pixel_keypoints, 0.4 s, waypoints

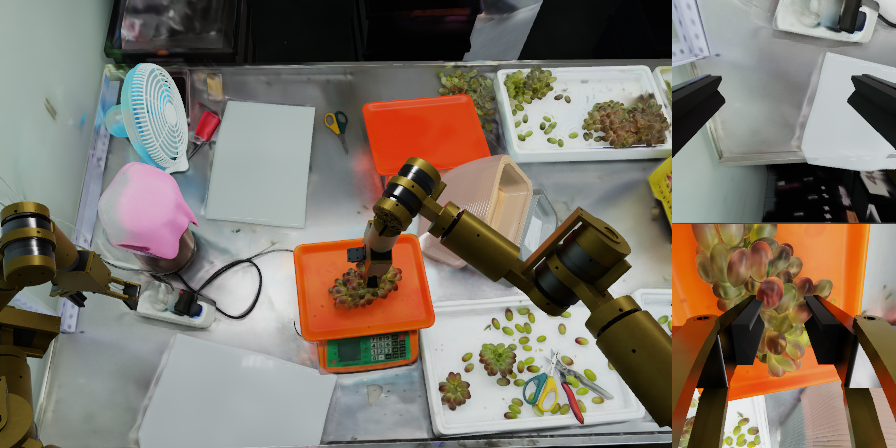R 69 101 1230, -5 31 95, -2 -95 31, 30. L -454 163 1140, -3 46 89, 100 5 1, 91. Camera 1335, 2 -45 -89

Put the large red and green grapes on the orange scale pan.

R538548500532594497531545503 L255588500
